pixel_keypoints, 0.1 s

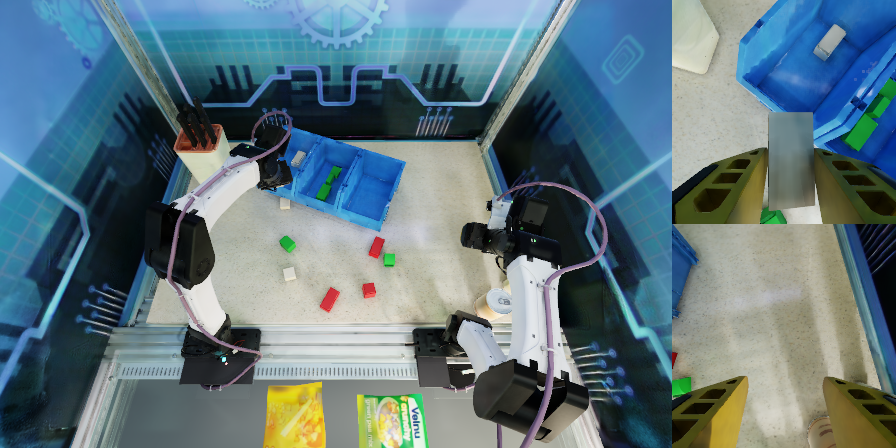R 375 34 755, 11 -6 99, 98 17 -9, 61. L -179 -133 869, -9 -1 100, 96 -28 8, 33. Camera 847, 0 -50 -87

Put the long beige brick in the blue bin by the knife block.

R665528500629516500658524501 L429394562444410550438409557
